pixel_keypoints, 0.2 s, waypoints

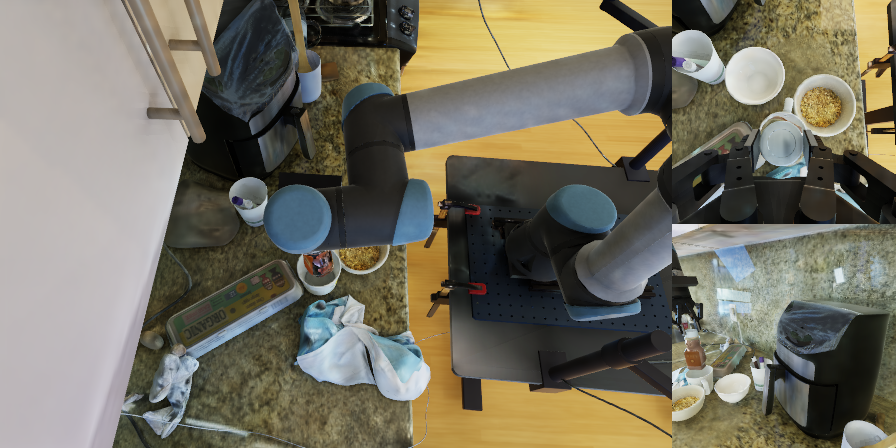R -37 19 765, 3 9 100, 100 6 -3, 37. Camera 949, 0 -46 -89

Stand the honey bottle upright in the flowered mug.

R474520540474525533485526535
